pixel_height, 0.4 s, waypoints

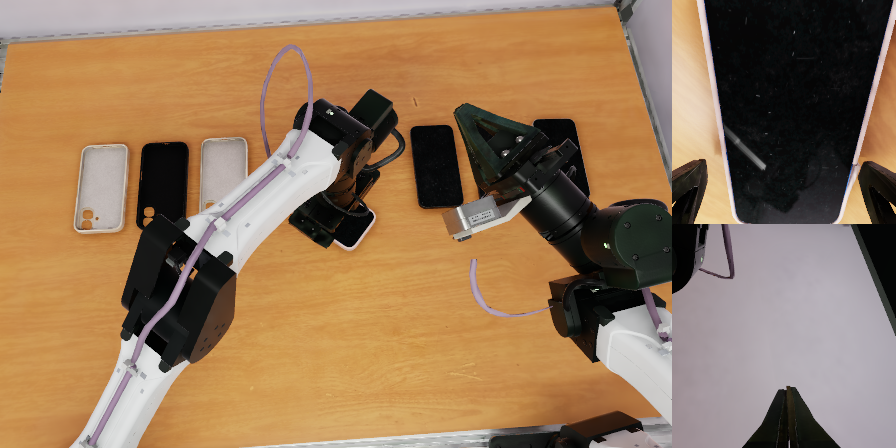R 129 479 290, -70 -29 66, 18 -96 -22, 0. L -7 791 311, 0 100 0, 57 0 82, 90. Camera 816, -1 94 35, 100 1 0

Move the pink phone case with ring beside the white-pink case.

R470118336500500500501 L338215014500501500501
